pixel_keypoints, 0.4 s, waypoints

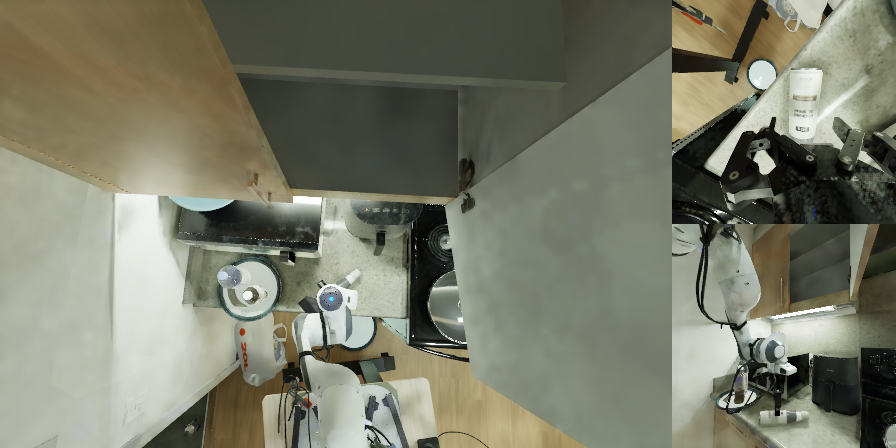R -17 281 1309, 0 19 98, -63 -76 14, 88. Camera 1406, 1 -19 -98

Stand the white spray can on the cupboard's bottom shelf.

R496606539503621535487589535
